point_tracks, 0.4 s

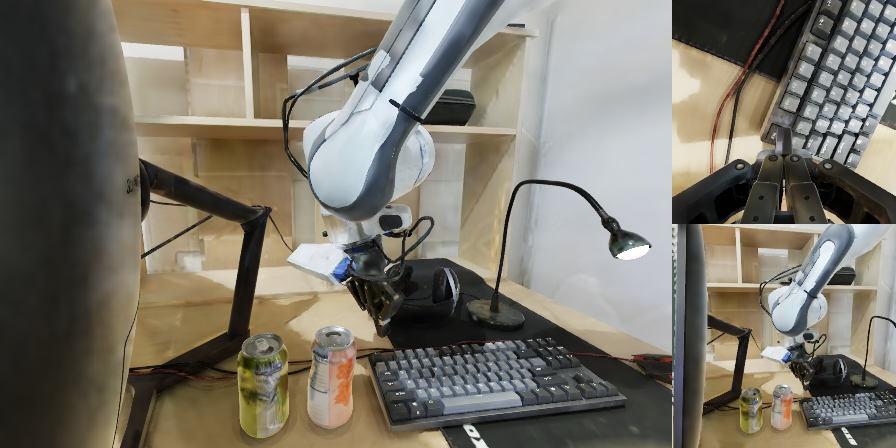R 79 177 466, 27 94 19, 49 4 -87, 0. Camera 338, 0 -99 -16
0: (364.9, 263.6, 0.443)
1: (378.9, 326.4, 0.475)
2: (386.6, 330.8, 0.457)

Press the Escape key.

0: (363.0, 270.3, 0.443)
1: (376.1, 332.3, 0.476)
2: (383.4, 337.1, 0.459)
